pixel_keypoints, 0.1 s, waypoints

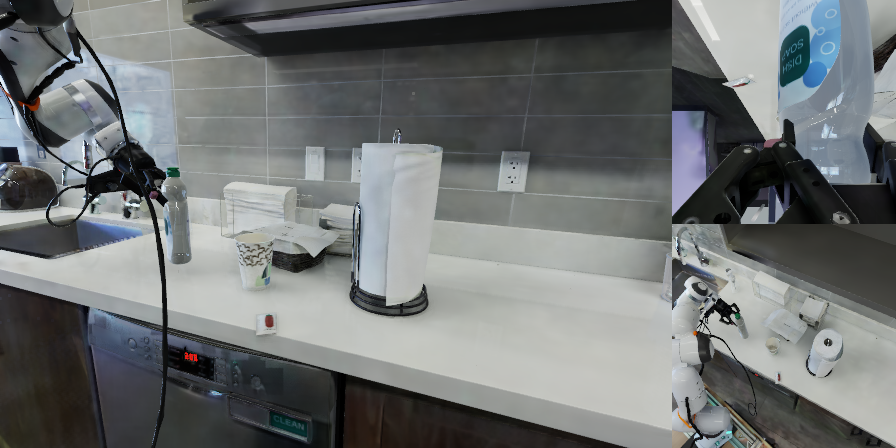R -390 -58 790, 74 66 -15, 36 -20 91, 50. Camera 312, 3 -97 -22

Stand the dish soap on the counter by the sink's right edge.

R296417497328464535337461490
